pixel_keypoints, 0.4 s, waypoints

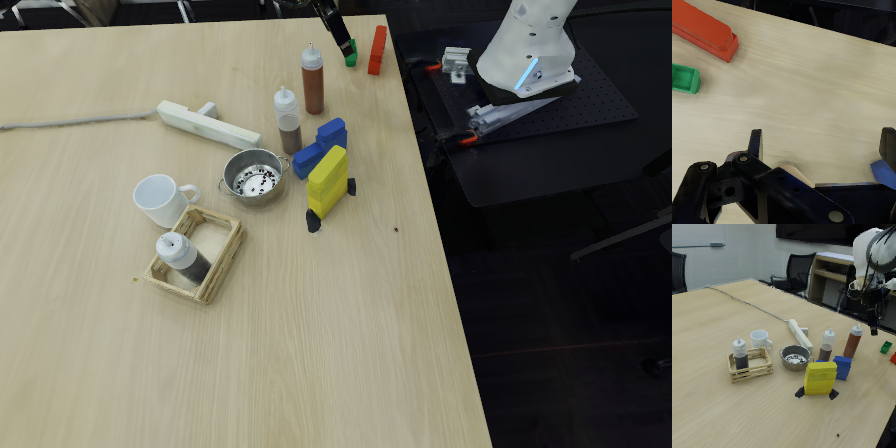R 14 -377 694, 42 36 84, 31 81 -50, 87. Camera 621, 1 -45 -89

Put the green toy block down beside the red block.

R479156737510187677517228692
